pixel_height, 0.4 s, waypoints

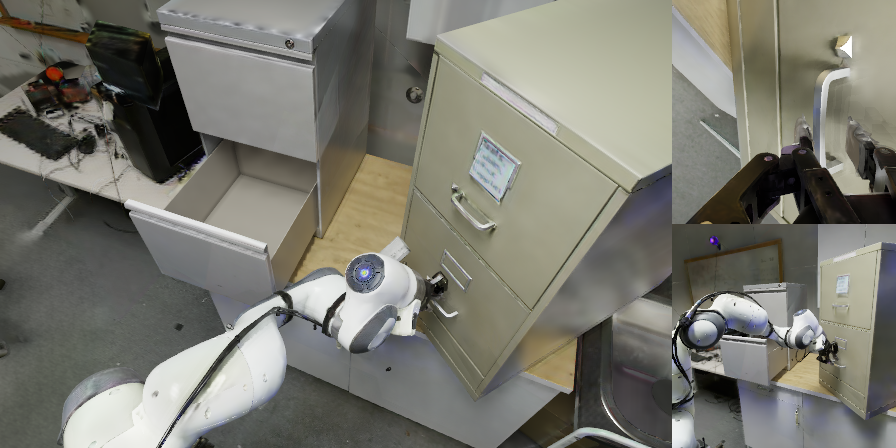R 219 870 502, 51 80 31, 71 -59 39, 23. Camera 1113, 0 77 64, 100 0 0

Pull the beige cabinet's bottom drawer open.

R436304225496501502501
